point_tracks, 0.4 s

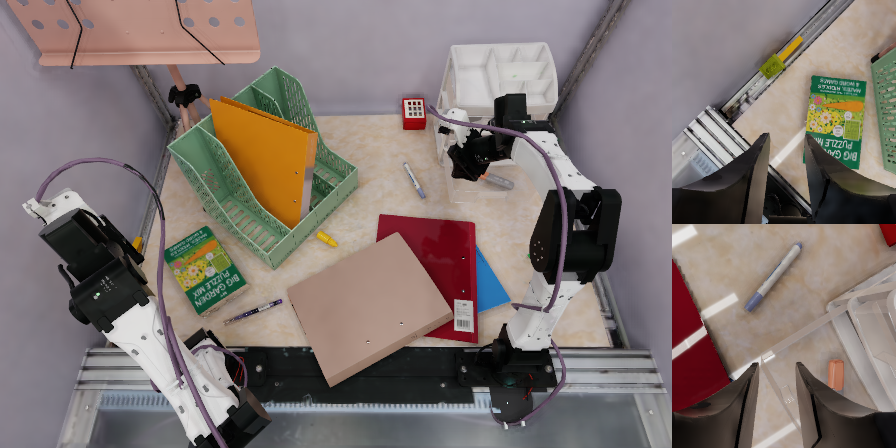R 290 -136 990, -50 1 86, 51 -80 31, 34. L -397 59 734, -54 -21 81, 72 -62 32, 30. Camera 937, -4 -50 -87
0: (499.5, 159.8, 0.886)
1: (452.4, 175.8, 0.981)
2: (461.9, 158.7, 0.998)
10: (120.6, 278.8, 0.636)
11: (124.9, 248.4, 0.742)
12: (100.0, 266.5, 0.726)

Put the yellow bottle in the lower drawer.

0: (475.4, 169.9, 0.888)
1: (428.4, 183.2, 0.980)
2: (439.9, 164.6, 0.998)
10: (120.6, 278.8, 0.636)
11: (124.9, 248.4, 0.742)
12: (100.2, 266.4, 0.726)
